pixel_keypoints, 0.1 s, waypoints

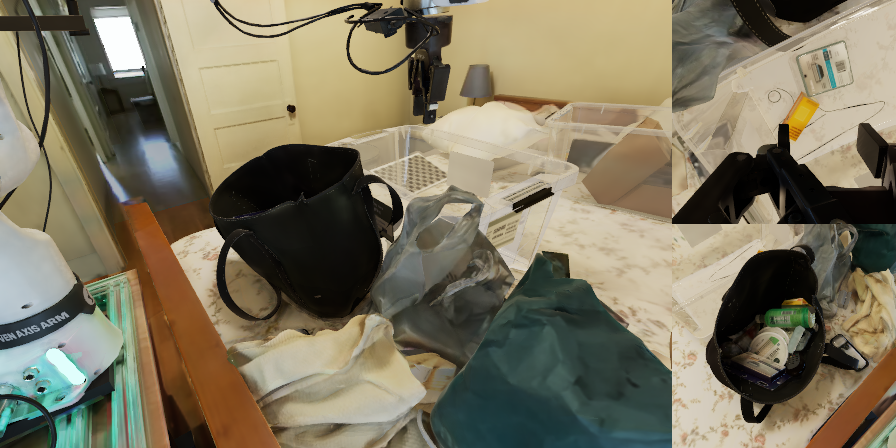R 168 -209 629, 8 83 55, -13 -53 84, 53. Camera 545, -4 -86 -51

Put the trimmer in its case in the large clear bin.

R564233446570352442556337456
